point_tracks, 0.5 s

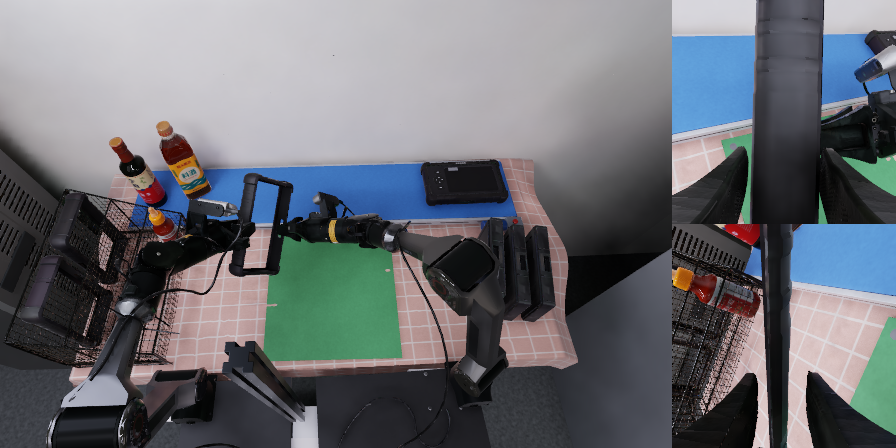R -120 13 943, -87 3 50, 50 7 86, 26. L -201 6 845, 47 -28 83, 88 15 -45, 38. Camera 965, -2 -51 -86
0: (328.9, 228.4, 0.883)
1: (280.0, 229.1, 0.923)
2: (291.6, 230.2, 0.963)
10: (199.3, 244.9, 0.744)
11: (252.8, 228.9, 0.832)
12: (231.7, 224.6, 0.858)

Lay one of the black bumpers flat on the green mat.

0: (326.5, 227.7, 0.889)
1: (281.6, 228.1, 0.941)
2: (286.8, 228.6, 0.959)
10: (199.3, 245.0, 0.745)
11: (245.7, 227.5, 0.840)
12: (238.5, 226.0, 0.849)
